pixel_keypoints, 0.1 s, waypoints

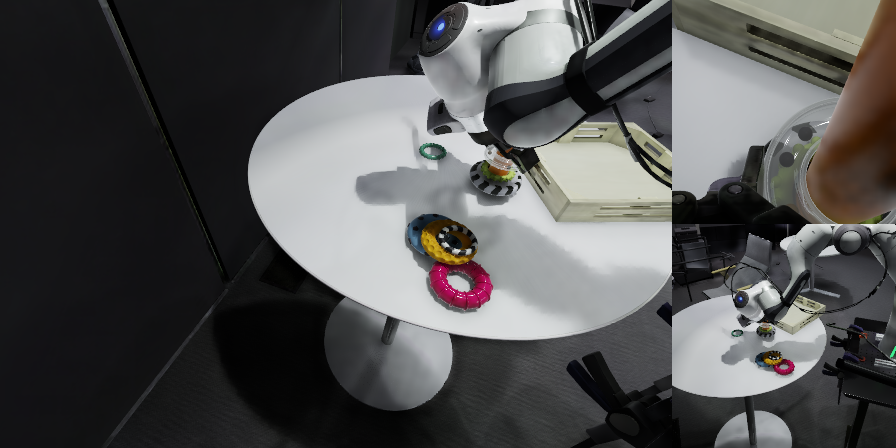R 343 -132 646, 63 32 71, 41 64 -65, 84. Camera 439, 1 -69 -72

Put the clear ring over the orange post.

R645365536652395511674421556
